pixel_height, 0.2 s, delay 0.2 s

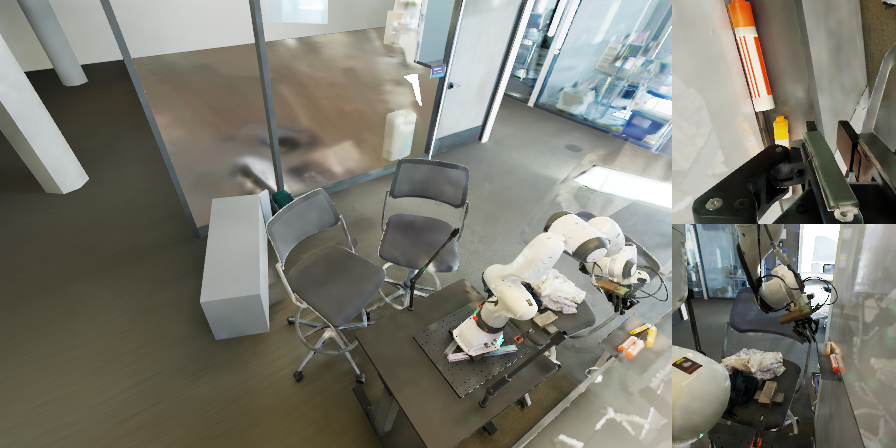R 1311 1282 845, 22 90 -39, -25 43 86, 21. Camera 1484, 0 66 75, 100 0 0

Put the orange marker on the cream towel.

R634319188497495505500
